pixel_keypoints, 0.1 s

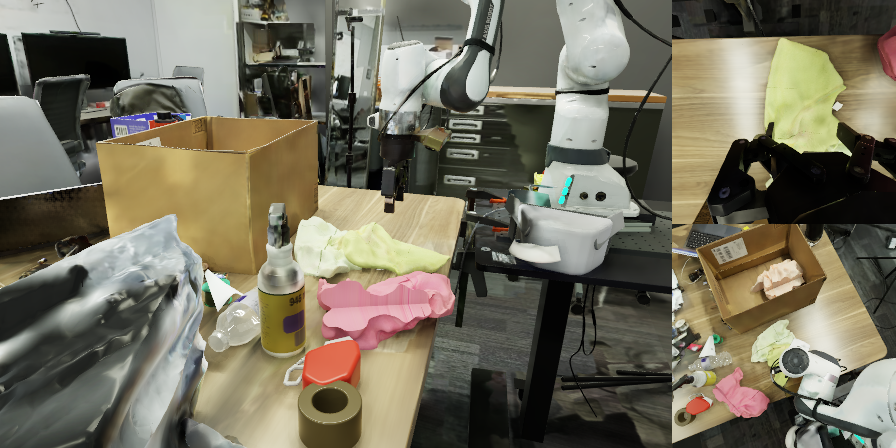R 131 -37 1059, -1 93 35, -35 33 -88, 82. Camera 456, 0 -94 -35

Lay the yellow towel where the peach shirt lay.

R562396516565464511554483518
